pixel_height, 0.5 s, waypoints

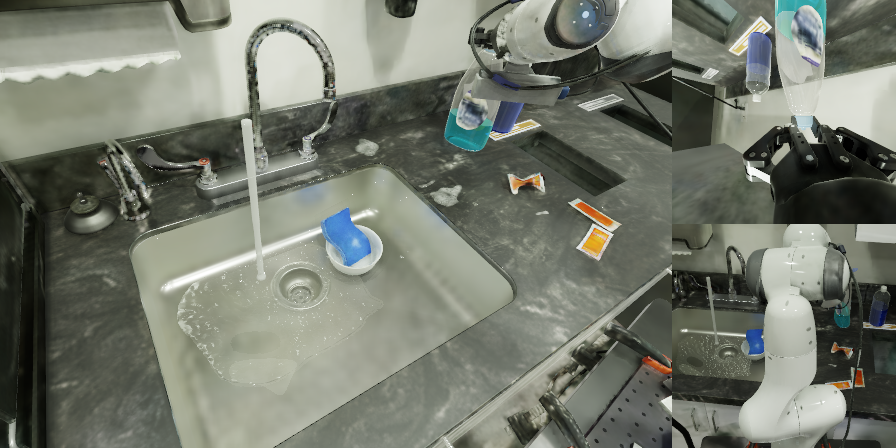R 336 237 766, 14 39 91, -99 3 14, 31. Camera 467, 6 71 70, 100 -8 0

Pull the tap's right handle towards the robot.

R496046229500500500557
